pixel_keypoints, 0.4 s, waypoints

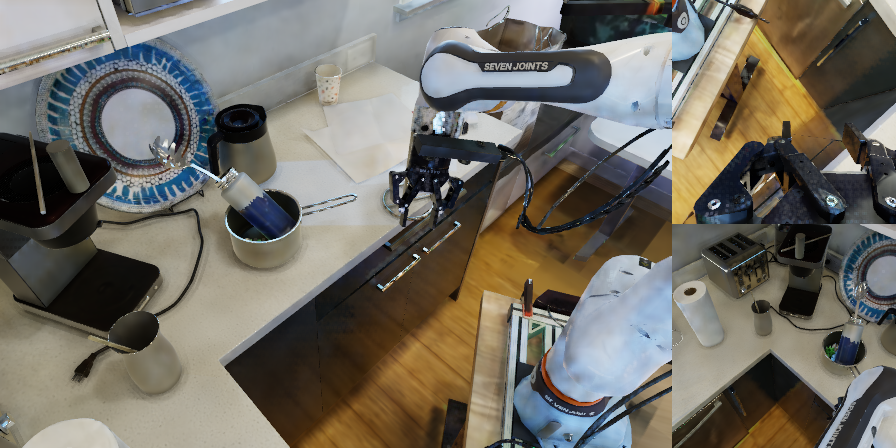R 159 -3 878, -12 94 32, -98 -7 -17, 55. Camera 824, 0 -69 -72

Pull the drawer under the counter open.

R648410629631492610606472636
